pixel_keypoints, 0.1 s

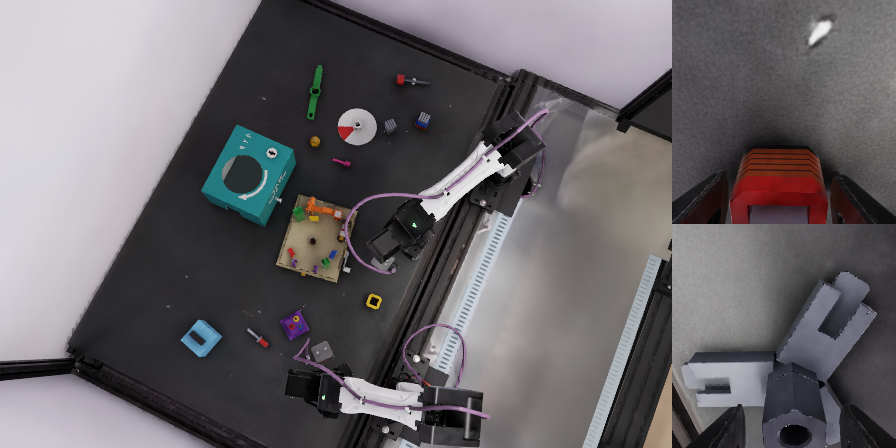R 160 44 1346, -1 22 98, -81 -58 13, 39. L -6 381 1298, -1 22 97, 90 -42 10, 44. Camera 1369, 0 -22 -98

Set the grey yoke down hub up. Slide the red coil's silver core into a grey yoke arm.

R570512504572536504555517503 L497743500510728501484748500
